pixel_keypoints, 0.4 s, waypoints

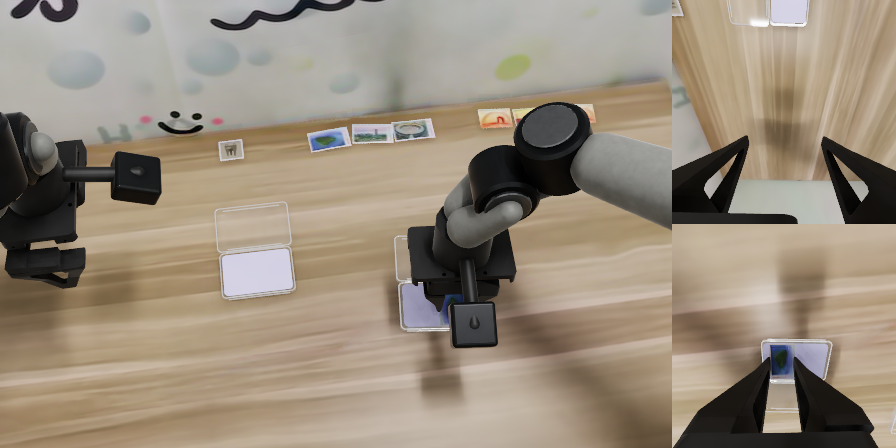R 127 82 898, 2 62 78, -100 4 0, 28. L -267 16 824, 1 52 86, 14 85 -51, 89. Camera 830, 0 -52 -86

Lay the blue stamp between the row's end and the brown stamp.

R631492472640597474599600475 L194421500232599499234453501
